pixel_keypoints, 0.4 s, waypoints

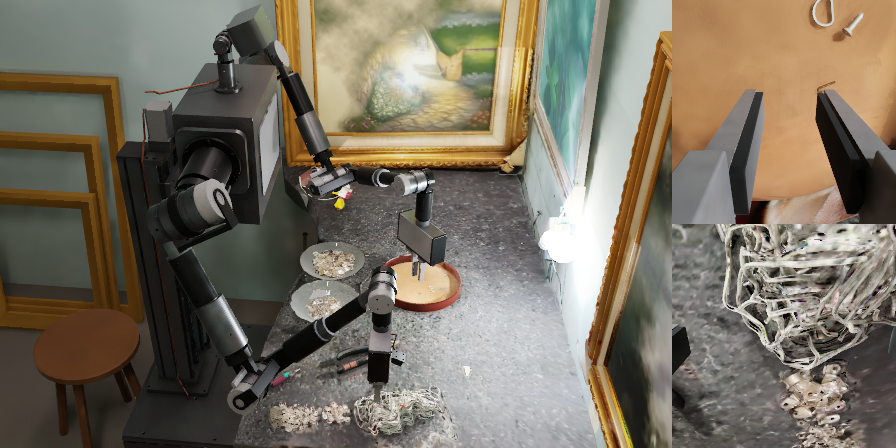R 94 349 1621, -1 83 56, -10 56 -82, 82. L 222 136 1989, -1 85 52, 51 45 -73, 21. Camera 1287, 0 -83 -56

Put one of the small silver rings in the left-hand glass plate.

R544675500 L609506517612565518601552520
